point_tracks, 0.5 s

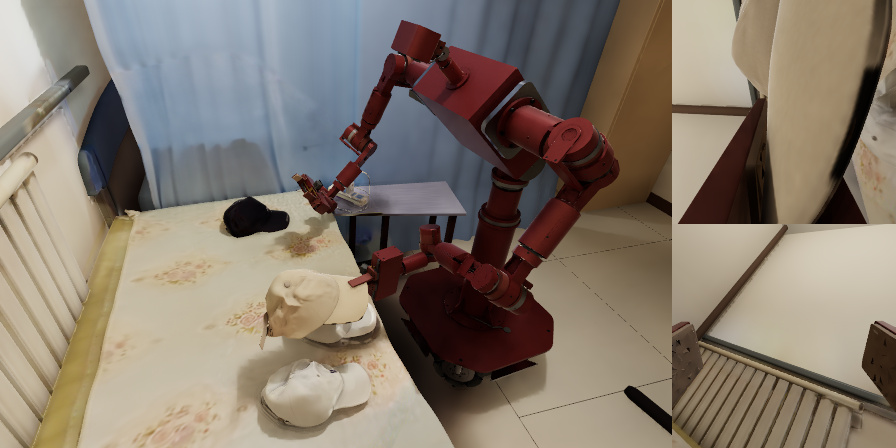R -119 -132 1395, -35 -22 -91, -49 -79 38, 74. L 47 162 1069, -84 24 -48, -7 84 54, 6. Camera 988, 0 -83 -56
0: (315.2, 195.7, 1.504)
1: (307.8, 196.2, 1.377)
2: (295.3, 175.7, 1.412)
10: (389.2, 271.9, 1.127)
11: (353.3, 289.0, 1.076)
12: (354.2, 281.5, 1.062)

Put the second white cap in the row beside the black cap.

0: (314.9, 202.5, 1.474)
1: (306.0, 207.0, 1.349)
2: (291.1, 186.9, 1.382)
10: (389.4, 272.4, 1.126)
11: (353.6, 288.6, 1.073)
12: (354.3, 282.9, 1.062)
